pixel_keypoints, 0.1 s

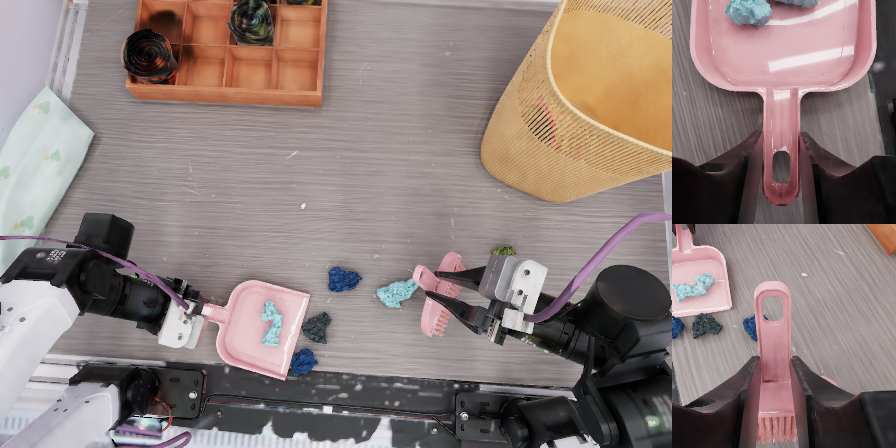R 127 76 536, -87 -31 39, 39 -91 15, 22. L -214 138 685, 70 32 64, -28 94 -17, 25. Camera 751, 0 -18 -98

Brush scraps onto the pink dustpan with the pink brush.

R717644484609604483614581477 L291604500365639503370620497
